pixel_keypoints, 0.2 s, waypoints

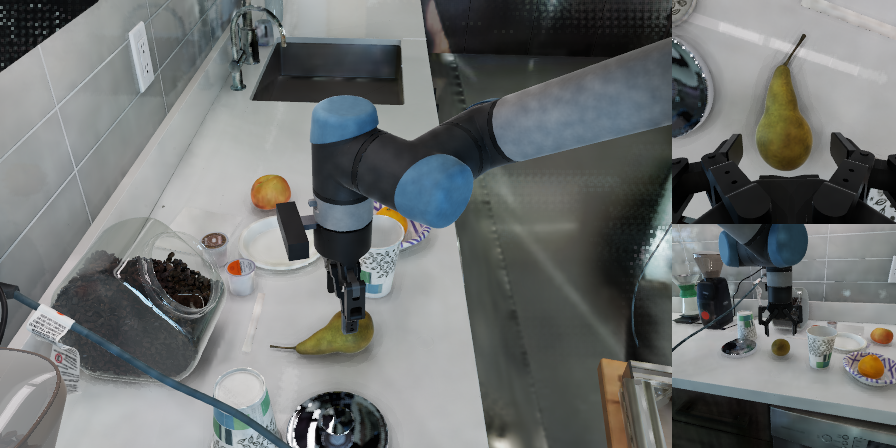R 9 115 846, 0 82 58, -24 -56 79, 78. Camera 666, 0 -81 -58

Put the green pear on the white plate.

R509531508517667510500600505
